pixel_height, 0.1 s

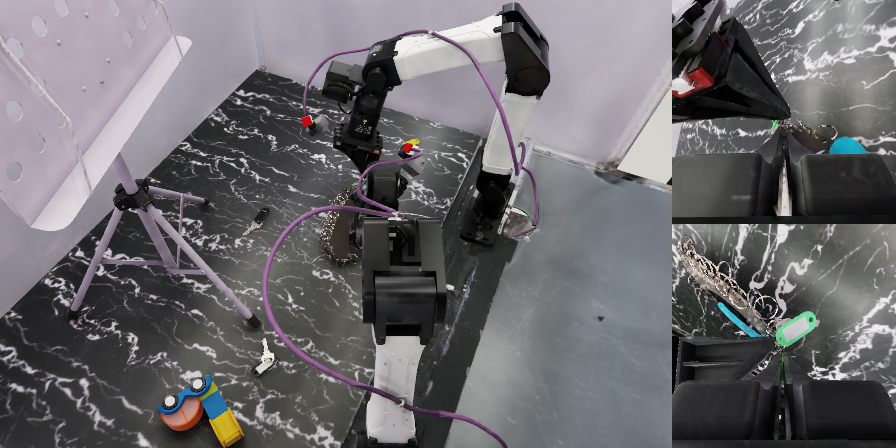R 59 737 713, -24 94 -26, 7 28 96, 2. L 60 745 689, 3 36 93, 77 59 -25, 2. Camera 844, 0 79 62, 100 0 0

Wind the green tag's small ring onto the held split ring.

R368175104501500496498 L363184101501498500498
